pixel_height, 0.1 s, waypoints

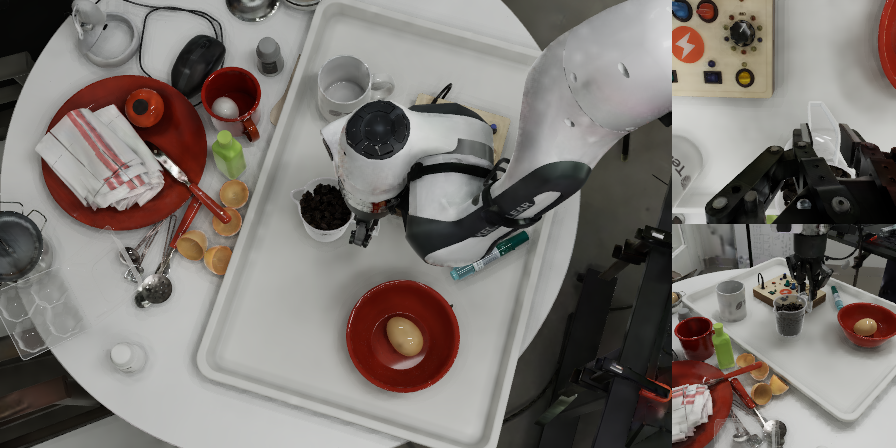R 45 1307 383, -1 100 0, -28 0 -96, 26. Camera 1427, 0 96 27, 100 0 0

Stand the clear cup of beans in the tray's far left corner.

R374216132500500499474
